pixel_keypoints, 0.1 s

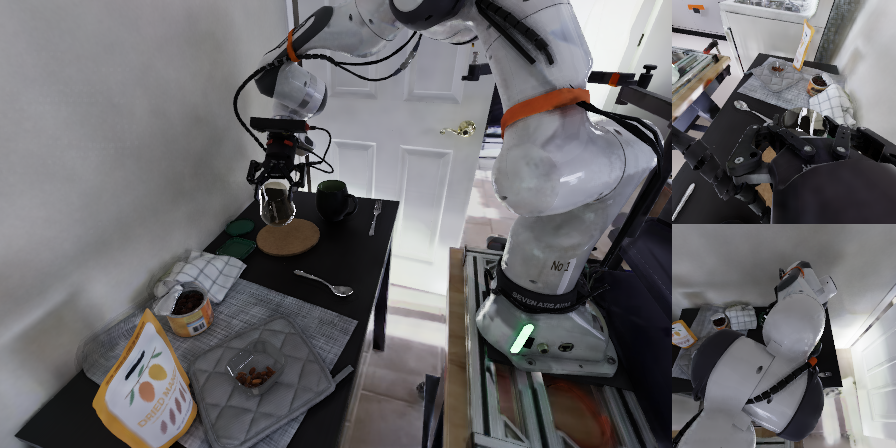R -156 -59 804, -9 94 -33, -99 -7 9, 76. Camera 547, -3 -84 -54

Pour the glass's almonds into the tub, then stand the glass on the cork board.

R445414584446464557425463554
